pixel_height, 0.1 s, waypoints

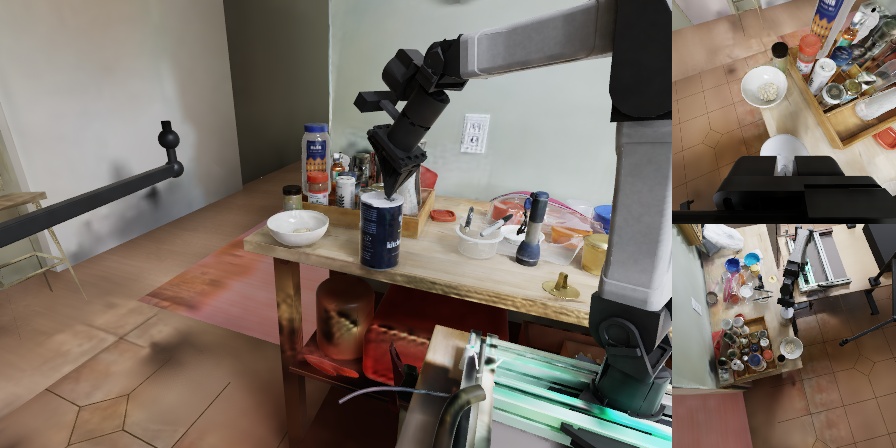R 103 208 659, -41 81 42, 72 1 69, 0. Camera 363, 0 38 92, 100 0 0

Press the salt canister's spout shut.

R393180179499499499500
